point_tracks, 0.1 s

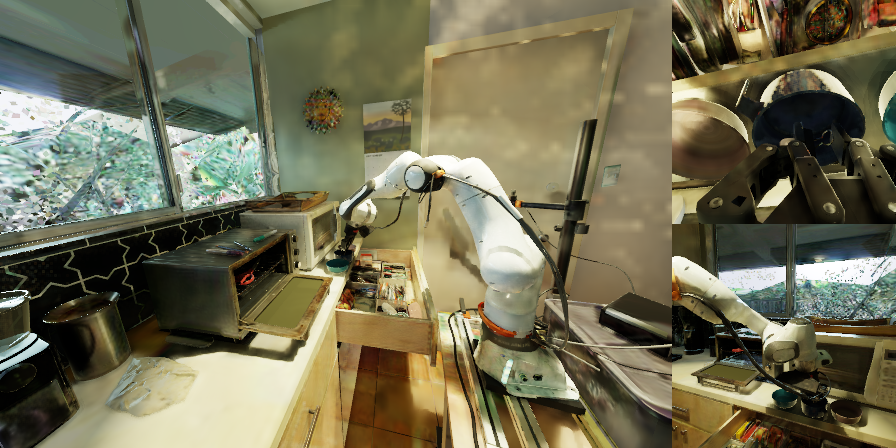R 48 152 1195, -26 90 35, -46 20 -86, 31. Camera 480, -5 -97 -23
0: (350.8, 232.2, 1.152)
1: (346.6, 249.7, 1.217)
2: (342.7, 252.6, 1.173)

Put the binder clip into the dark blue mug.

0: (350.3, 234.7, 1.161)
1: (344.8, 252.5, 1.215)
2: (343.3, 253.7, 1.198)
